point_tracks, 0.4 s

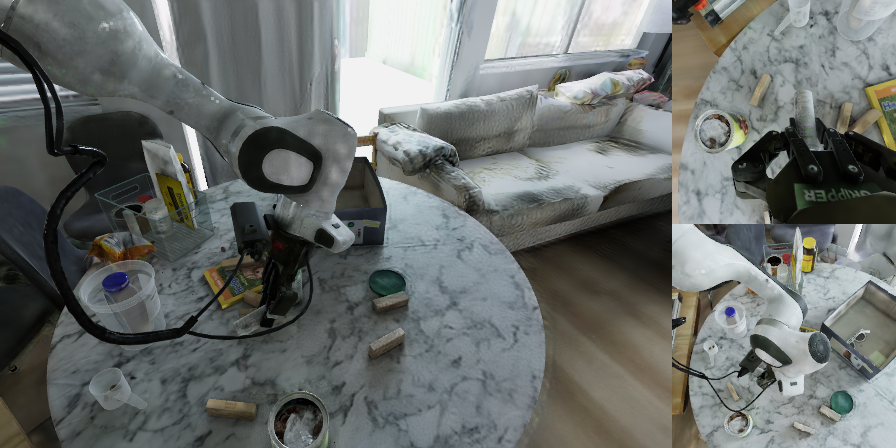R -121 156 596, -37 89 28, -33 -40 85, 29. Camera 570, 1 -82 -58
0: (288.8, 254.2, 0.563)
1: (268.3, 323.5, 0.576)
2: (263.9, 305.8, 0.617)

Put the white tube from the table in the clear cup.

0: (213.3, 231.0, 0.525)
1: (214.3, 302.2, 0.558)
2: (217.7, 295.4, 0.576)
